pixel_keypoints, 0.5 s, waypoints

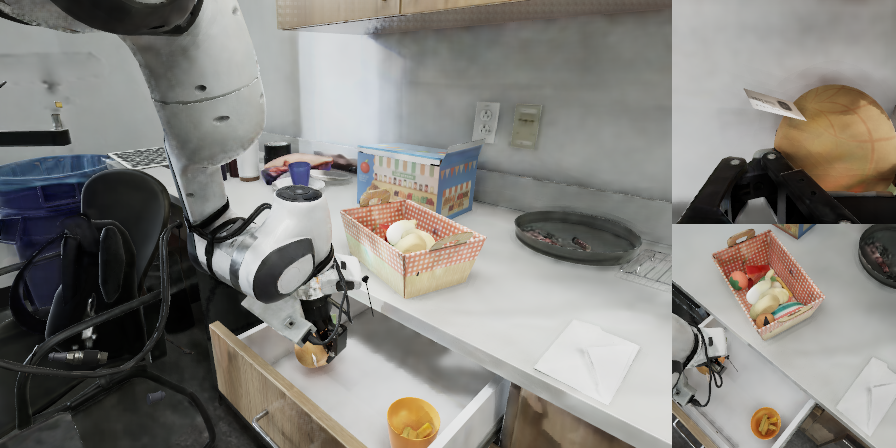R -37 239 778, 5 83 56, -75 -34 57, 67. Camera 589, -1 -93 -36

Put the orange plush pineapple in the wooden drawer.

R475625501503714492462671508
